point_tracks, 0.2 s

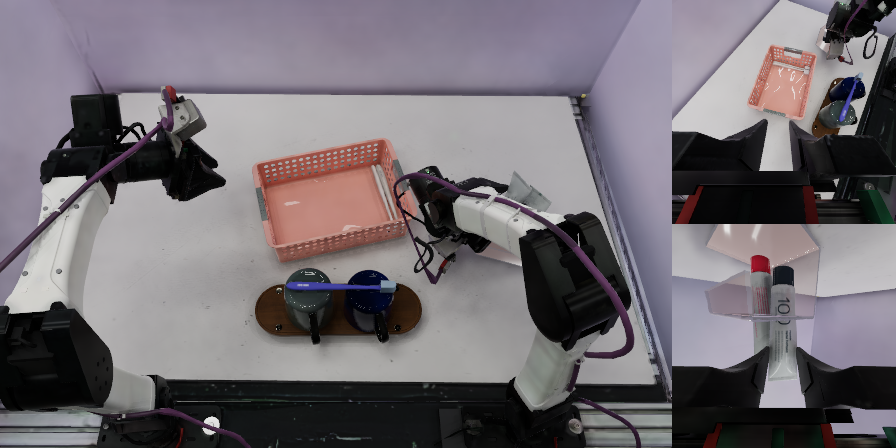R 322 -43 980, 71 -7 70, -52 -72 46, 44. L -197 -87 858, 80 -16 57, 47 75 -46, 34. Camera 952, -1 -52 -86
0: (475.2, 203.3, 0.897)
1: (521.2, 212.9, 0.966)
2: (498.1, 188.7, 0.995)
10: (139.8, 178.7, 0.789)
11: (221.0, 182.2, 0.845)
12: (208.8, 158.9, 0.870)

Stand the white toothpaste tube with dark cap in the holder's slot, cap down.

0: (474.0, 206.5, 0.904)
1: (511.5, 207.1, 0.984)
2: (504.3, 199.5, 0.993)
10: (139.9, 178.6, 0.789)
11: (221.2, 182.3, 0.845)
12: (208.9, 159.0, 0.870)
